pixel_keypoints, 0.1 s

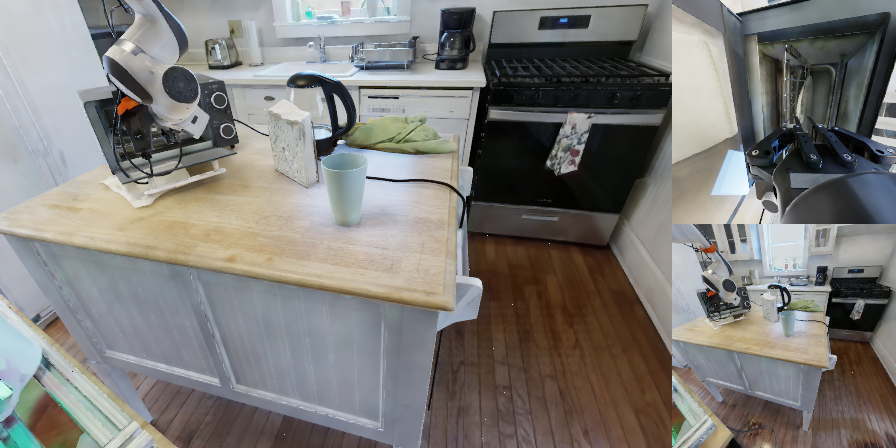R -489 -274 973, -54 -1 84, -29 -94 -20, 18. Camera 383, -5 -84 -53

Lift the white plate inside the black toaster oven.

R330339516328366516322346516
